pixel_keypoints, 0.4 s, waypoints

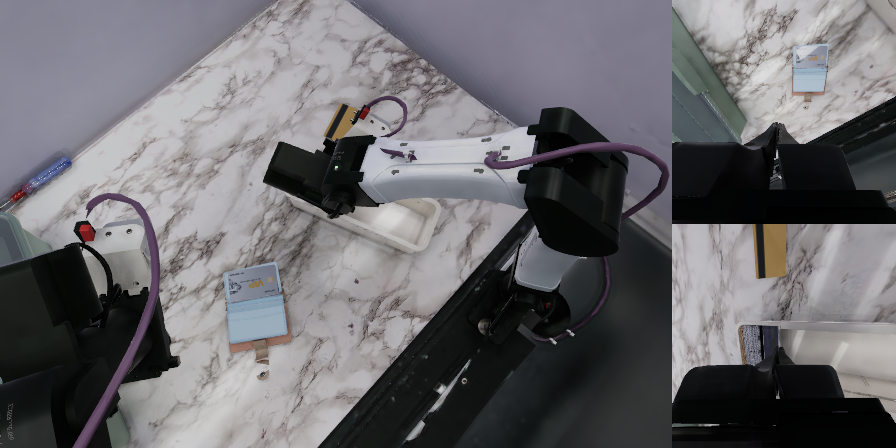R -16 -78 755, 1 -35 94, 87 47 17, 0. L -212 135 503, -8 -10 99, 98 -16 6, 0. Camera 752, 0 -31 -95

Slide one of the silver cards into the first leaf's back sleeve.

R489463495487431497495437496 L279740500
